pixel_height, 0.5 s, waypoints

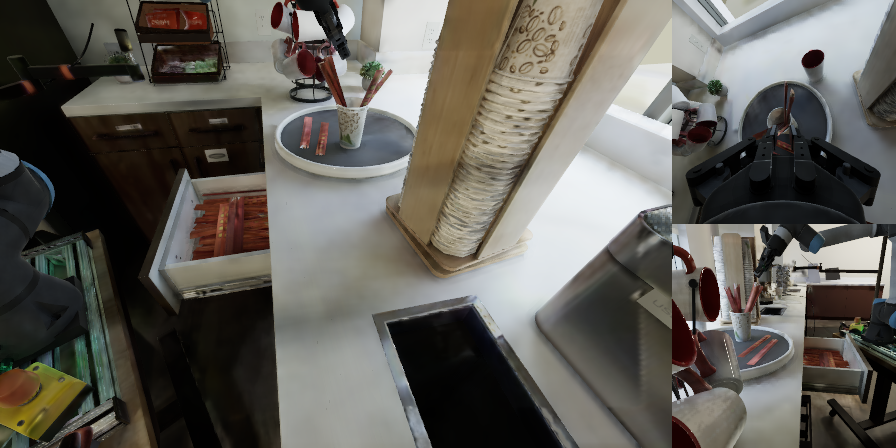R 13 113 658, 41 77 49, 30 39 -87, 20. Camera 403, 2 68 73, 100 -2 0

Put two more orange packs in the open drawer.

R349048288497483489499
